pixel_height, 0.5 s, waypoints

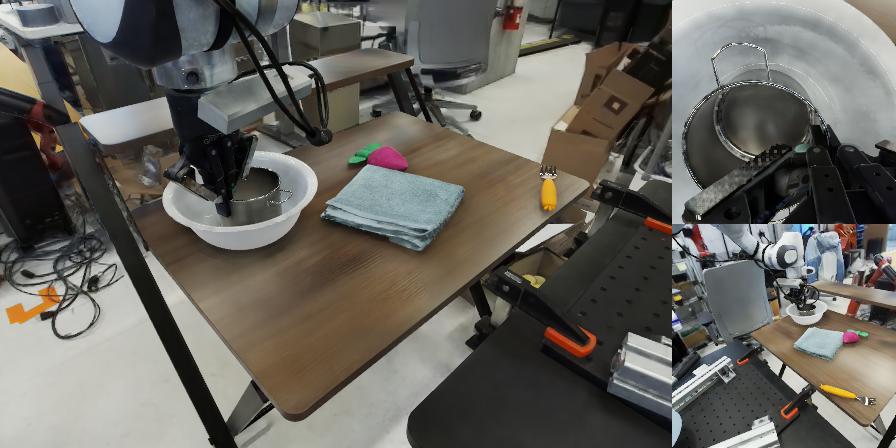R -152 313 468, 1 100 0, -54 0 -84, 3. Camera 374, -1 59 81, 100 1 0

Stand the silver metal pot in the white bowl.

R224207060500499501497
